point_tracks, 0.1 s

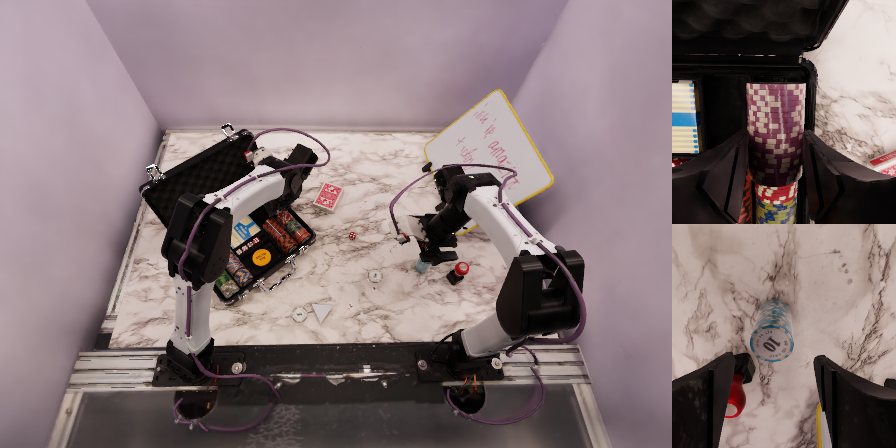R 234 66 883, -35 54 76, -22 -84 50, 63. L -171 -60 988, -44 -2 90, 74 -57 36, 40. Camera 889, 2 -51 -86
0: (458.9, 224.1, 0.792)
1: (435.6, 265.2, 0.863)
2: (423.7, 236.0, 0.904)
10: (288.8, 200.9, 0.880)
11: (283.4, 196.9, 0.999)
12: (266.3, 208.5, 0.977)

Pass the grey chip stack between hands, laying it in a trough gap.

0: (458.9, 224.2, 0.792)
1: (435.6, 265.3, 0.863)
2: (423.7, 235.9, 0.904)
10: (289.2, 202.1, 0.884)
11: (282.7, 199.8, 1.001)
12: (268.5, 209.3, 0.983)
